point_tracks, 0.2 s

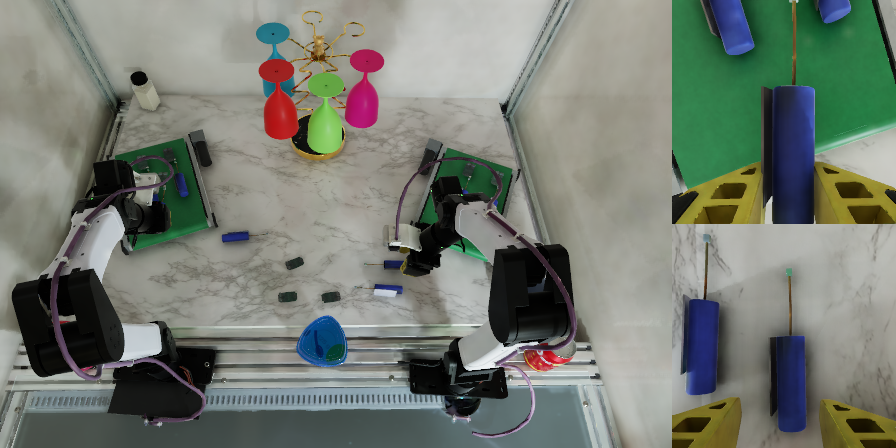R 157 80 983, -46 44 77, 2 -86 50, 40. L -404 -8 972, -2 5 100, 100 -5 2, 22. Camera 946, 3 -49 -87
0: (438.5, 237.4, 0.890)
1: (405.6, 271.3, 0.968)
2: (404.0, 247.6, 0.998)
10: (133.0, 217.2, 0.852)
11: (166.4, 219.9, 0.973)
12: (147.6, 220.9, 0.972)

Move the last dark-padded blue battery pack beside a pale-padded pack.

0: (438.4, 236.5, 0.889)
1: (405.2, 270.2, 0.967)
2: (403.7, 246.4, 0.997)
10: (125.4, 214.6, 0.863)
11: (146.0, 216.3, 0.983)
12: (136.9, 218.5, 0.979)
